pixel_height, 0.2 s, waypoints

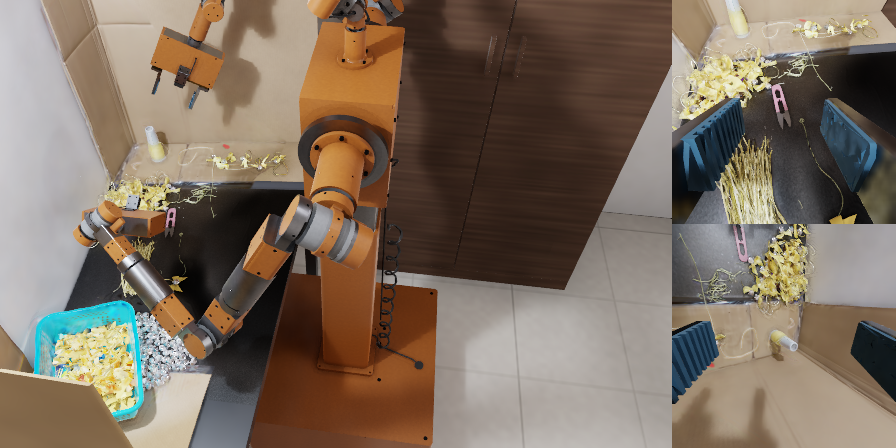R -420 901 1282, -47 88 -11, -88 -47 -1, 88. L -468 1054 1007, 10 61 79, 99 1 -14, 50. Camera 1196, 0 74 68, 100 0 0

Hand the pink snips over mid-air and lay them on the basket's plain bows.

R166128224498494483500 L146214140499500500499
